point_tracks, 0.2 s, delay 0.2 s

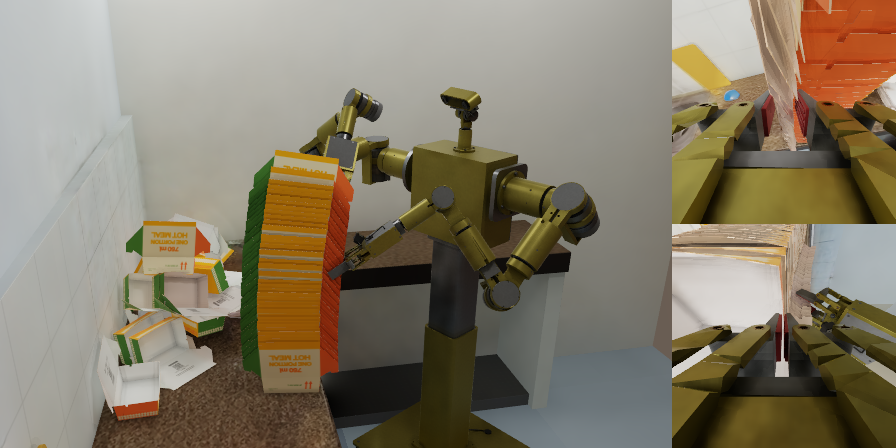R -17 -52 1693, -18 91 -36, 97 22 7, 2. L -4 126 1649, -82 57 8, -4 -19 98, 23. Base. Head -15 30. Camera 1065, 0 -94 -34
0: (337.8, 166.6, 1.737)
1: (325.8, 204.3, 1.692)
2: (333.6, 206.1, 1.694)
10: (371.8, 246.1, 1.640)
11: (334.3, 269.4, 1.670)
12: (334.9, 273.6, 1.628)
base: (0.000, 0.000, 0.000)
head: (-0.267, 0.524)

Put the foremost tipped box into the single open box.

0: (337.8, 166.6, 1.737)
1: (318.7, 202.6, 1.691)
2: (340.8, 207.7, 1.695)
10: (371.8, 246.1, 1.640)
11: (334.3, 269.5, 1.669)
12: (334.9, 273.4, 1.630)
head: (-0.265, 0.524)
